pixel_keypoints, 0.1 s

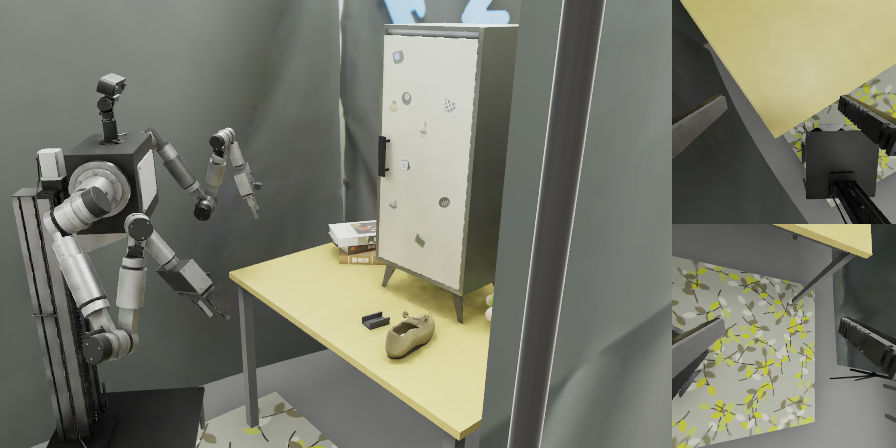R -306 231 1517, 55 75 37, 61 -5 -79, 92. L -305 -50 2261, 28 89 36, 9 35 -93, 92. Base. Camera 991, 0 -94 -34

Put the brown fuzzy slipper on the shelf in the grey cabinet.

R352584500372632500392636500 L410438500 B508495496
